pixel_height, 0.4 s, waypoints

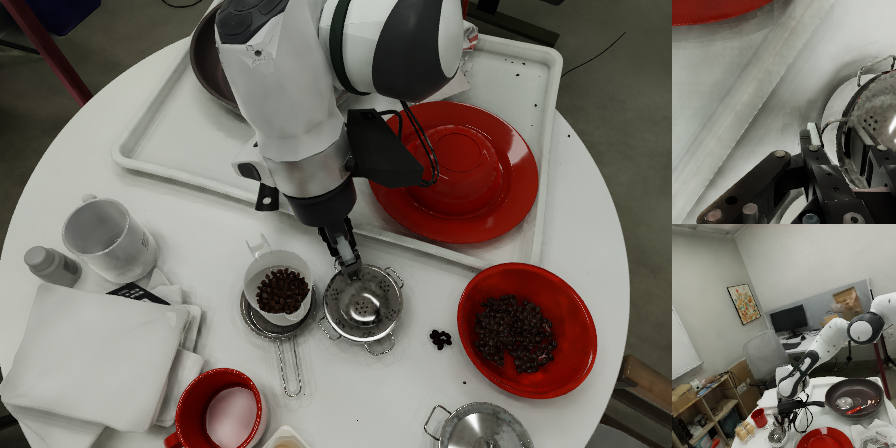R 11 545 217, 24 93 -27, 30 -34 -89, 26. Camera 584, -1 89 45, 100 1 0

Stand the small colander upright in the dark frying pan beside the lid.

R335198114500468500474
